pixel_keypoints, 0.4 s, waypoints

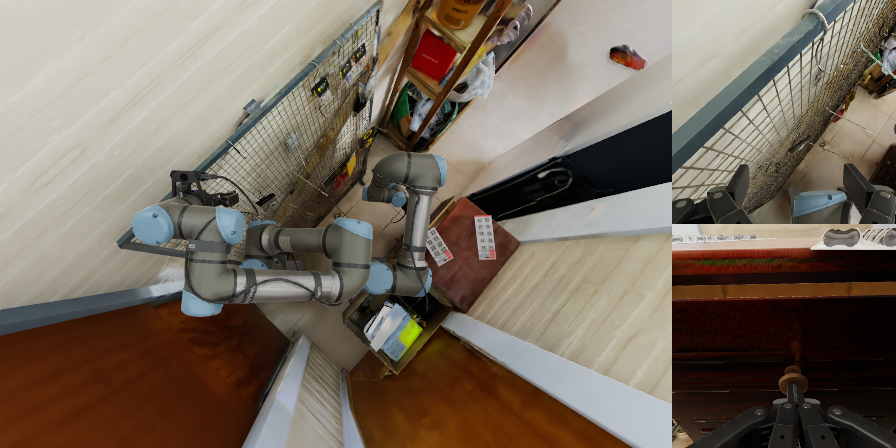R 501 -16 1502, 66 67 34, -69 72 -10, 0. L -358 -96 787, 1 -34 94, 100 3 0, 88. Camera 1578, 0 -14 -99

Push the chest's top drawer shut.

R578482499590501499588505499
